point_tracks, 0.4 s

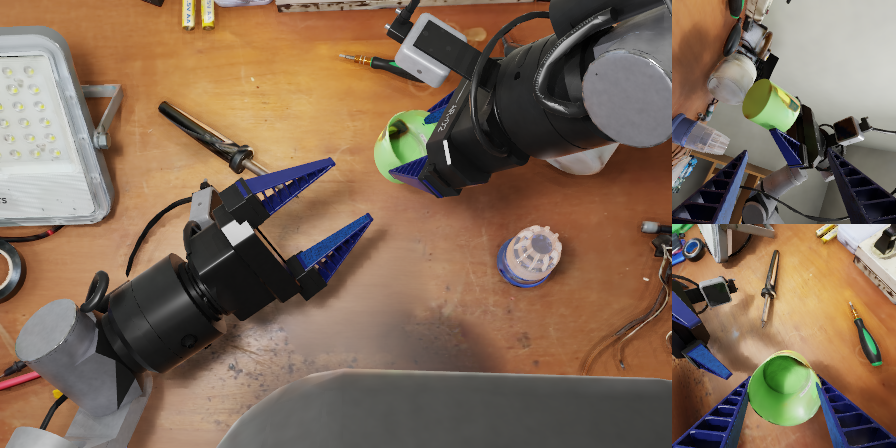R 70 -73 786, -58 9 81, 45 -79 41, 64. L 7 -27 768, 81 -59 0, -43 -58 -70, 80. Camera 880, -5 -23 -97
0: (509.0, 120.0, 0.689)
1: (392.7, 179.3, 0.769)
2: (430.3, 110.5, 0.803)
10: (235.9, 273.3, 0.768)
11: (318.8, 159.2, 0.733)
12: (365.9, 226.5, 0.803)

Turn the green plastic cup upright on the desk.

0: (462.5, 124.5, 0.720)
1: (402.6, 171.4, 0.830)
2: (420.3, 133.6, 0.839)
10: (235.9, 273.2, 0.768)
11: (318.5, 158.7, 0.733)
12: (366.2, 226.9, 0.803)
